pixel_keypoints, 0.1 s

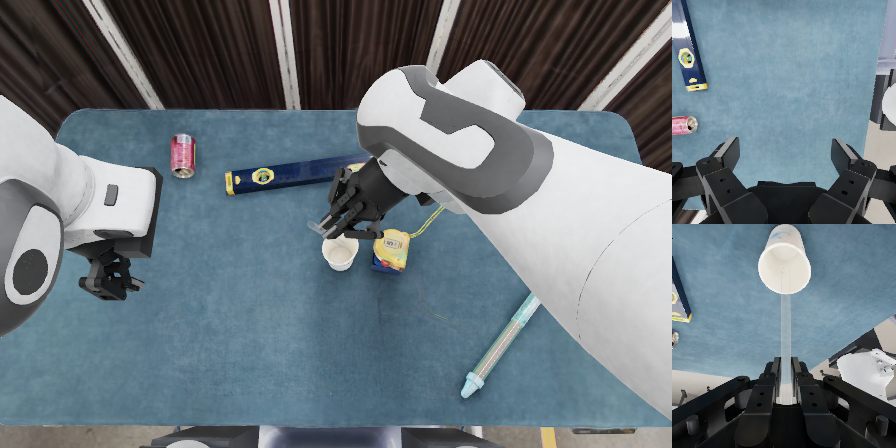R -7 4 676, -61 52 60, 40 86 -33, 11. L -263 36 562, 1 33 94, 0 94 -33, 85. Camera 846, 0 -36 -93

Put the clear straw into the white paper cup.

R539453544489502537495525537
